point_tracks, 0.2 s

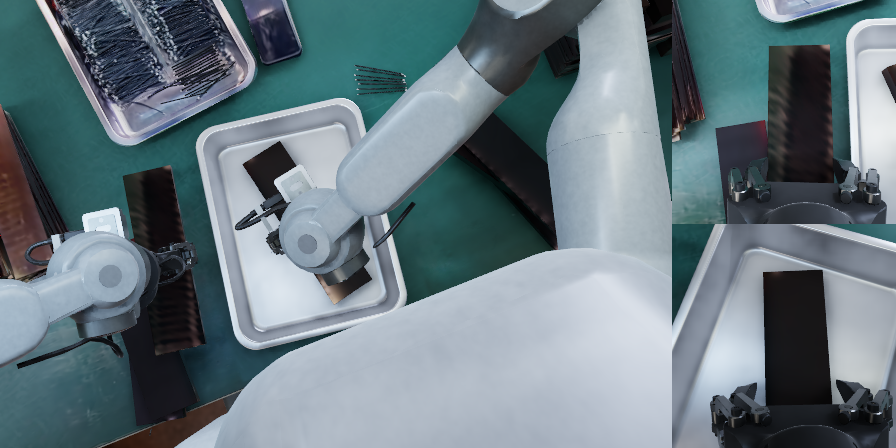R -49 -5 1039, -13 -3 99, 83 -54 9, 89. L -252 50 953, -5 -5 100, 97 -23 4, 72. Camera 1048, 0 -17 -99
0: (312.0, 223.4, 0.920)
1: (276.3, 239.8, 1.034)
2: (334.0, 202.4, 1.044)
10: (143.0, 267.5, 0.834)
11: (194.2, 251.0, 0.955)
12: (132.3, 265.6, 0.952)

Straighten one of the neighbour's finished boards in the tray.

0: (313.0, 223.8, 0.921)
1: (285.1, 234.9, 1.036)
2: (326.1, 208.3, 1.044)
10: (142.9, 267.5, 0.834)
11: (189.7, 252.1, 0.955)
12: (136.8, 264.6, 0.952)
